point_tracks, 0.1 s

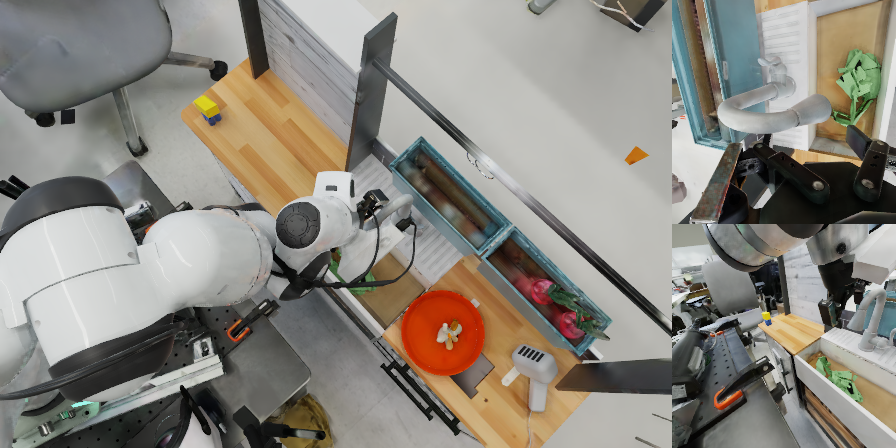R 56 -9 1134, 33 -4 94, -69 67 26, 87. Camera 1368, 0 -24 -97
0: (345.3, 221.3, 1.020)
1: (382.1, 201.6, 1.119)
2: (345.3, 237.0, 1.148)

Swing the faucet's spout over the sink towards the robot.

0: (341.0, 222.8, 1.011)
1: (378.3, 201.4, 1.110)
2: (341.7, 237.7, 1.139)
